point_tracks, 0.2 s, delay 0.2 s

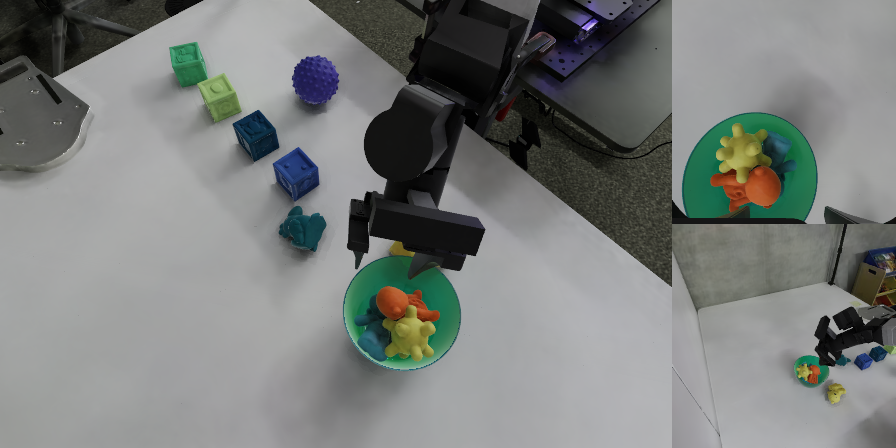R 59 49 522, -19 90 40, -98 -19 -4, 63. Camera 627, -1 -45 -89
0: (410.4, 170.3, 0.475)
1: (418.4, 270.6, 0.523)
2: (351.3, 257.7, 0.521)

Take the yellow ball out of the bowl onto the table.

0: (428.0, 197.3, 0.475)
1: (440.2, 294.4, 0.523)
2: (370.8, 286.7, 0.516)
